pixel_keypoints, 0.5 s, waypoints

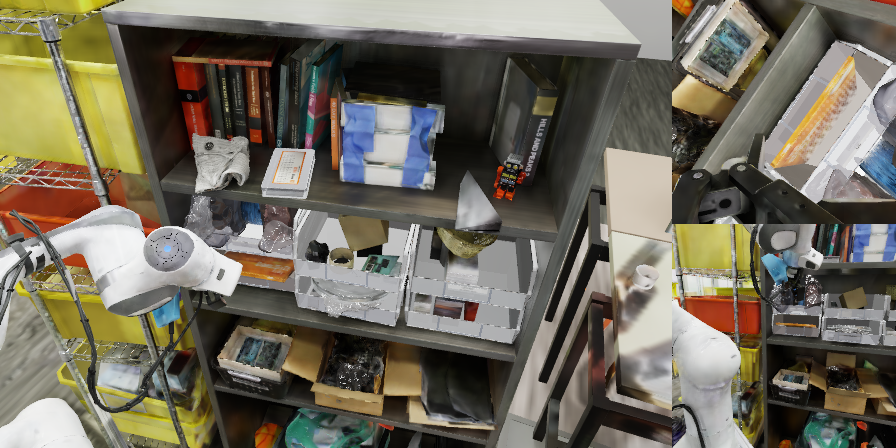R -273 118 1037, -7 24 97, -42 -89 19, 89. Camera 959, 0 -79 -61

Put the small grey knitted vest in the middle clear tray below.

R367499421380515454372438405
